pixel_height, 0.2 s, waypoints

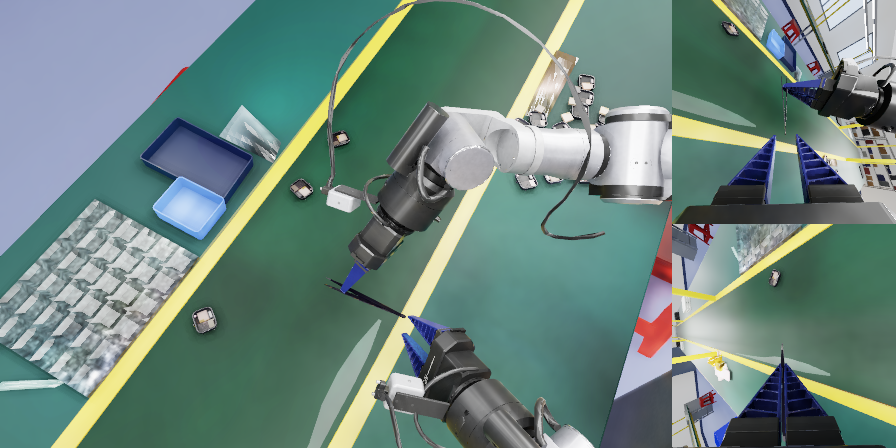R 13 787 350, -57 74 -35, 40 62 67, 6. L 107 769 272, -46 42 78, 25 -78 57, 31. Camera 925, 0 86 51, 100 0 0

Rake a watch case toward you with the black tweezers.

R346286137500500500494 L411330154500500499499
